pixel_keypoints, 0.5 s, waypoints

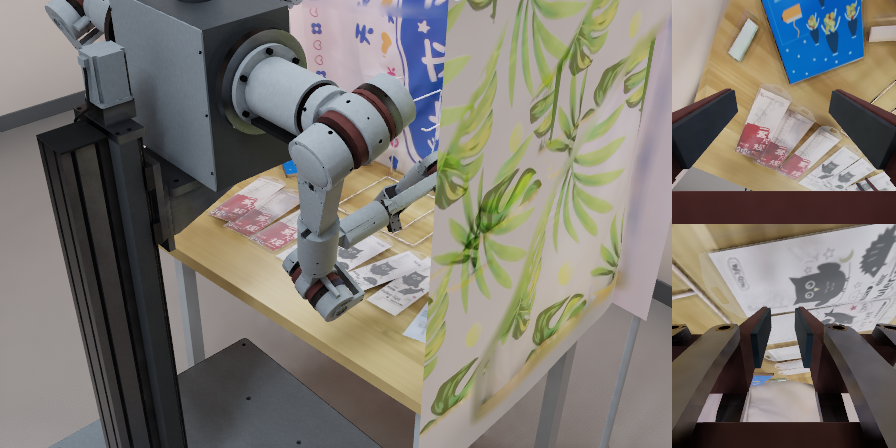R 65 16 1893, -39 45 81, -80 27 -53, 22. L -144 -282 2114, 1 85 53, 99 6 -11, 78. Camera 1104, 0 -84 -55

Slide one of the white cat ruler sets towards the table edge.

R554474500539507501522516499 L442266500
